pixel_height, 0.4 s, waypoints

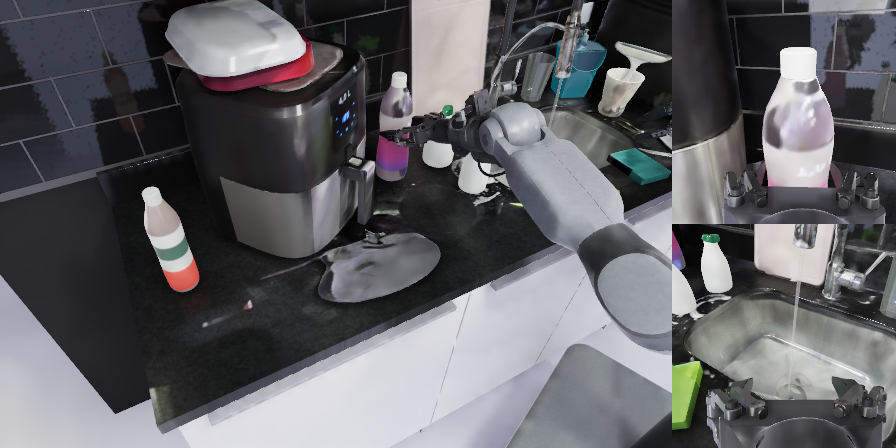R 709 563 922, -70 60 39, 49 0 87, 89. L 118 510 852, -64 34 69, 73 0 68, 73. Camera 842, -1 68 73, 100 2 0

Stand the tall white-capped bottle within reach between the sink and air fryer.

L388133300499502500483
